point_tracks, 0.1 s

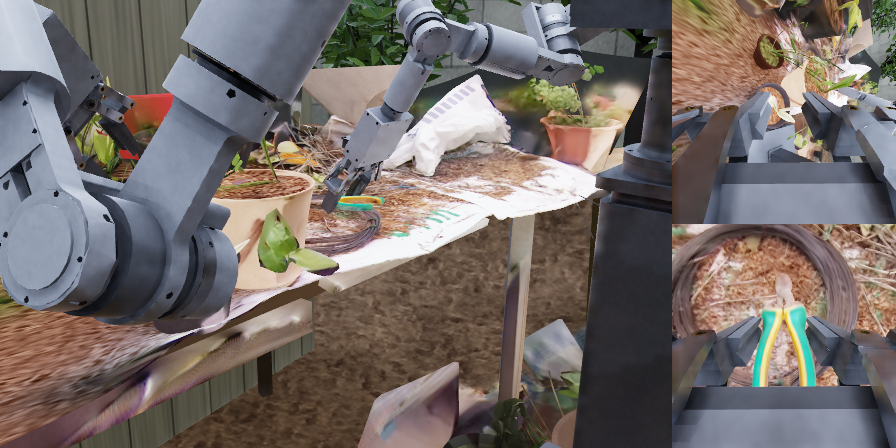R 7 -41 1290, -40 69 60, 65 -24 72, 49. L -248 -71 789, 18 42 89, 55 -80 26, 36. Camera 399, 0 -95 -30
0: (368.5, 151.7, 1.218)
1: (327.5, 205.8, 1.265)
2: (352.1, 197.6, 1.315)
10: (55.4, 97.4, 0.682)
11: (128.4, 140.6, 0.796)
12: (96.7, 179.5, 0.781)

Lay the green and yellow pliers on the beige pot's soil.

0: (369.3, 146.0, 1.215)
1: (331.1, 199.7, 1.266)
2: (348.3, 193.7, 1.304)
10: (54.2, 99.1, 0.681)
11: (128.0, 141.8, 0.796)
12: (95.4, 181.9, 0.780)
